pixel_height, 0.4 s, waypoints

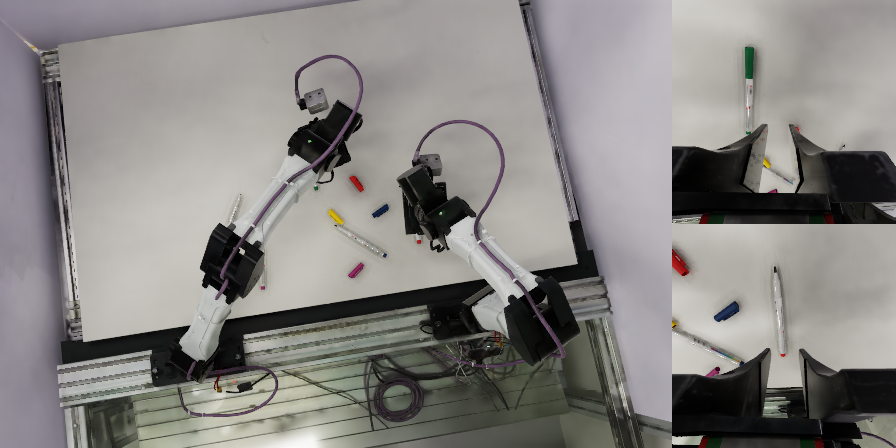R 189 1334 241, -3 94 33, 99 -1 11, 36. L -10 1317 381, 0 91 42, 94 -14 30, 31. Camera 1390, 0 99 17, 100 0 0

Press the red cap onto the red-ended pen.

R422220056500501500501 L355175058492461496501
